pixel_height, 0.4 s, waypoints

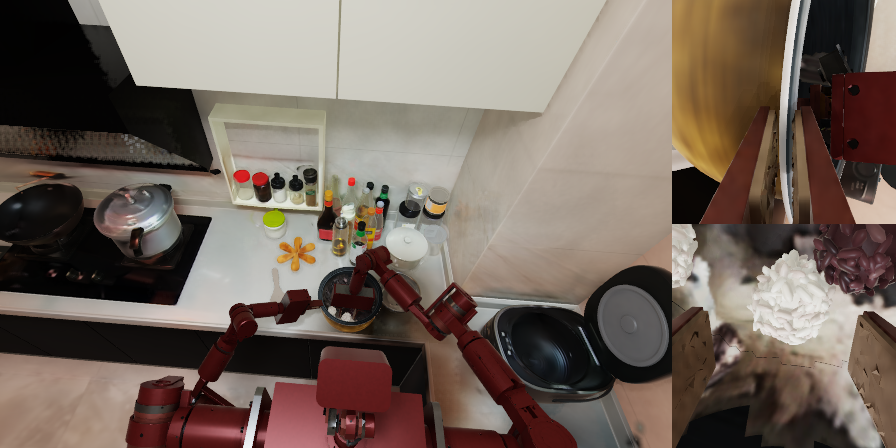R 77 1159 538, -13 98 -15, 99 12 -6, 47. L -28 1088 540, 85 42 32, 39 -91 15, 4. Camera 1224, 2 77 64, 100 -3 0

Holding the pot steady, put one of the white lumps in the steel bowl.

R347317035500499500501 L318304136500500500496
